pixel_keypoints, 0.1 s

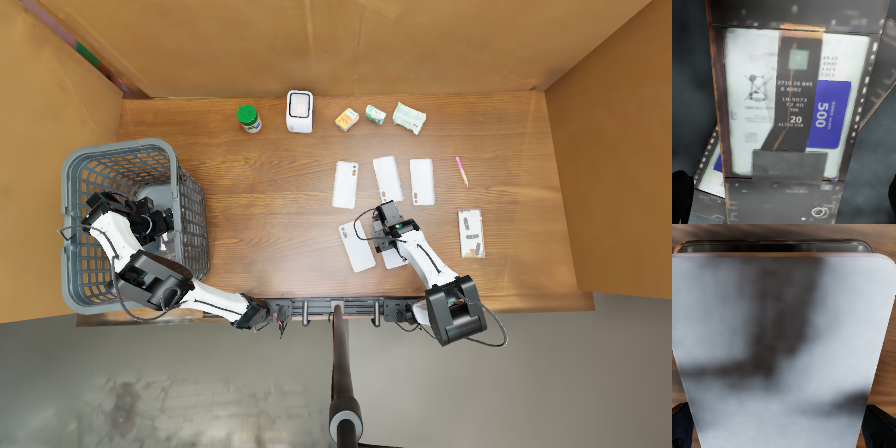R 184 50 996, 7 10 99, 96 -28 -4, 81. L -553 22 945, 2 16 99, 88 -47 6, 95. Camera 1019, 0 -15 -99

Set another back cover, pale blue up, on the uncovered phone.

R558517500540524500567514500 L305502500347497500313524500
